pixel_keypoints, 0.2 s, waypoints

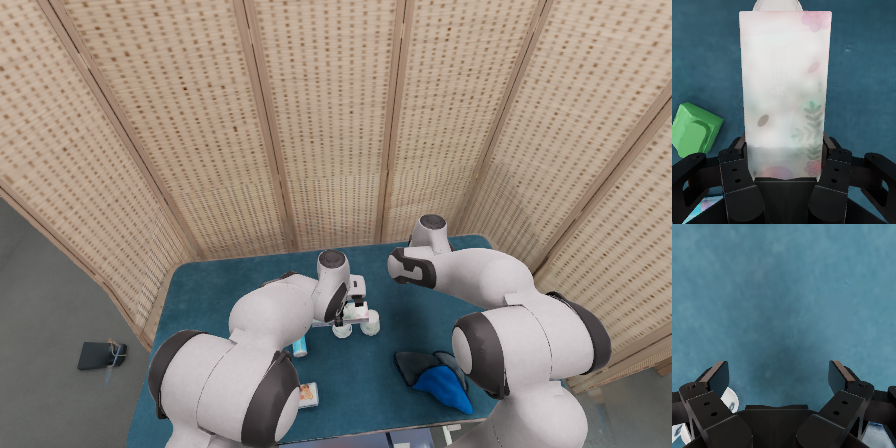R 271 202 1127, 2 64 77, 96 20 -19, 85. L 8 300 1073, 5 65 76, 7 76 -65, 54. Camera 1141, -3 -66 -75

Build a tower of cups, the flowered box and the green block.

R586551516566573516595586510 L513604511513646509512616509
